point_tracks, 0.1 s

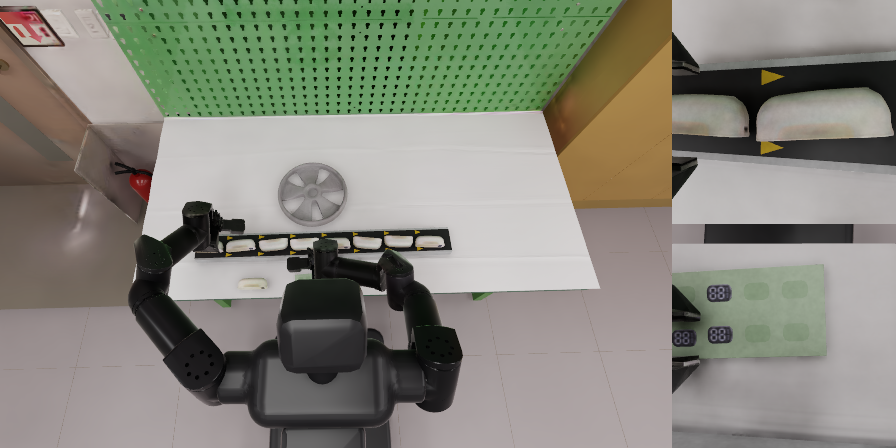R -50 199 1454, -1 40 92, -6 -91 40, 24. L -471 66 1413, -18 40 90, 4 92 -40, 63. Camera 1427, 1 -40 -92
0: (322.5, 266.1, 1.344)
1: (323.3, 280.8, 1.445)
2: (322.8, 269.9, 1.463)
10: (206.9, 229.2, 1.305)
11: (210.0, 252.0, 1.396)
12: (212.1, 231.4, 1.429)

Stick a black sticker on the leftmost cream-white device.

0: (322.5, 266.1, 1.344)
1: (323.3, 280.9, 1.445)
2: (322.8, 269.8, 1.463)
10: (197.9, 229.1, 1.303)
11: (200.3, 252.0, 1.393)
12: (202.9, 231.0, 1.427)
